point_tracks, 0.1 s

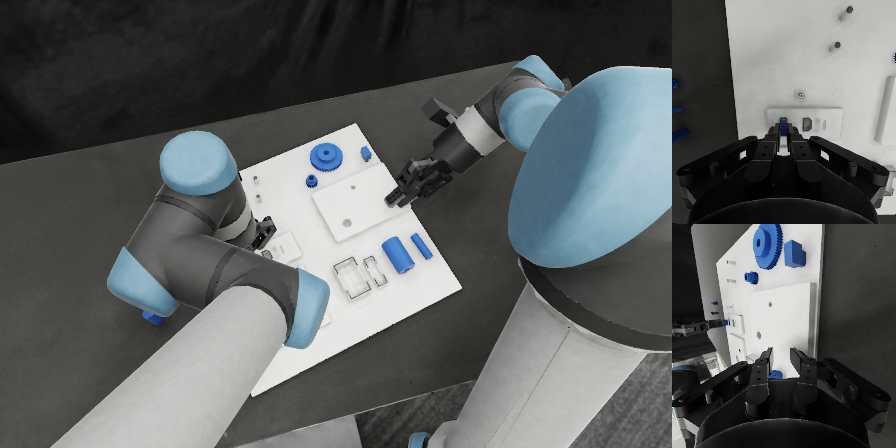R 112 -45 830, -67 59 46, 59 4 81, 26. L -151 54 771, 0 42 91, 89 -41 19, 9. Camera 774, 0 -43 -90
0: (452.7, 153.0, 0.775)
1: (393.1, 197.0, 0.811)
2: (405.7, 199.2, 0.848)
10: (228.5, 226.5, 0.662)
11: (251.7, 253.3, 0.774)
12: (235.3, 260.8, 0.768)

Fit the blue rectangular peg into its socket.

0: (452.8, 153.1, 0.775)
1: (393.1, 197.0, 0.811)
2: (405.8, 199.2, 0.848)
10: (228.4, 227.9, 0.664)
11: (249.0, 255.8, 0.775)
12: (237.5, 261.0, 0.771)
